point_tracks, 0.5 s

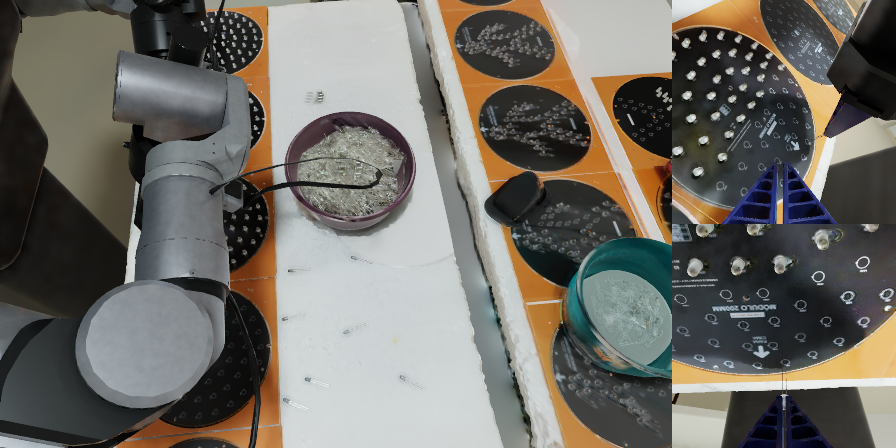R -273 3 674, -37 45 82, 7 89 -45, 4. L -241 -92 700, 15 99 -1, -64 9 -76, 6. Camera 643, 0 -45 -89
0: (155.4, 184.0, 0.576)
1: (152.5, 218.8, 0.679)
2: (150.7, 233.5, 0.668)
10: (167.7, 86.8, 0.701)
11: (171.4, 163.9, 0.690)
12: (186.9, 164.0, 0.710)

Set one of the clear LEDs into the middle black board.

0: (156.7, 186.8, 0.581)
1: (153.5, 222.1, 0.683)
2: (152.0, 234.1, 0.674)
10: (167.8, 86.8, 0.701)
11: (171.6, 163.8, 0.690)
12: (187.0, 163.9, 0.710)
